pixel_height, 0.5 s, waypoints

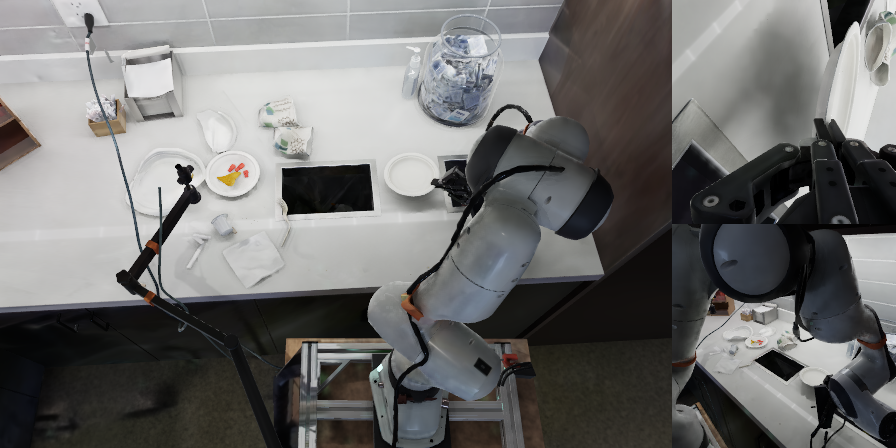R 271 1204 727, -75 51 42, -43 -86 28, 5. Camera 1257, 0 89 45, 100 0 0

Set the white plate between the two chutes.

R436185025506499500495
